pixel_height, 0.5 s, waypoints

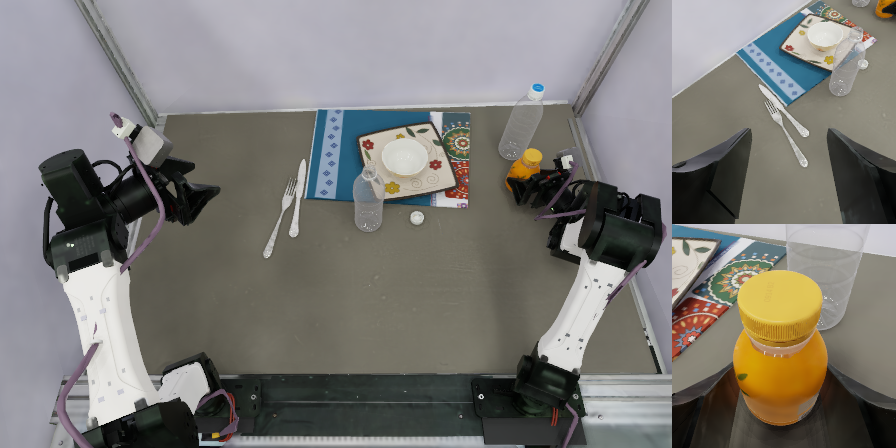R 400 916 651, -38 7 92, 92 7 38, 62. L -254 610 451, 66 21 72, 72 8 -69, 63. Camera 959, -4 86 50, 100 5 0

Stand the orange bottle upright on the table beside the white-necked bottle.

R521176036509495496460 L202178340492502492499
